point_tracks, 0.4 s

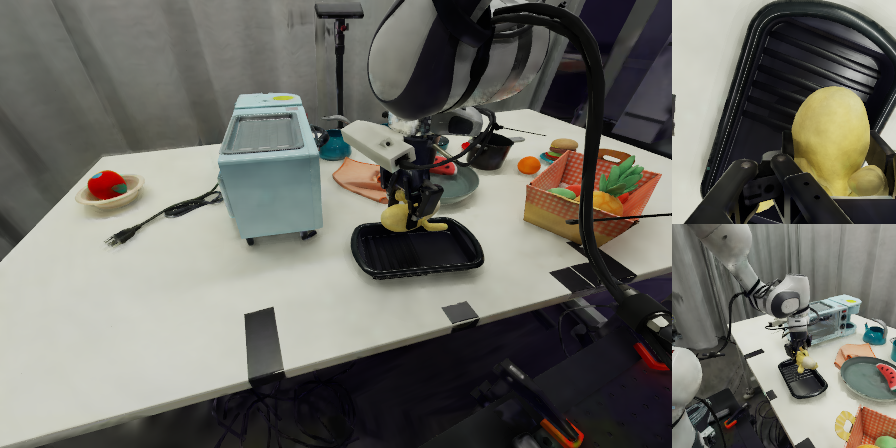R 125 -15 520, 2 79 61, -45 -54 71, 55. Camera 407, -2 -78 -62
0: (411.4, 156.9, 0.447)
1: (414.5, 226.9, 0.494)
2: (390.2, 206.3, 0.547)

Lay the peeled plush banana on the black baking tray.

0: (413.4, 160.2, 0.435)
1: (409.3, 225.5, 0.496)
2: (398.3, 214.8, 0.522)
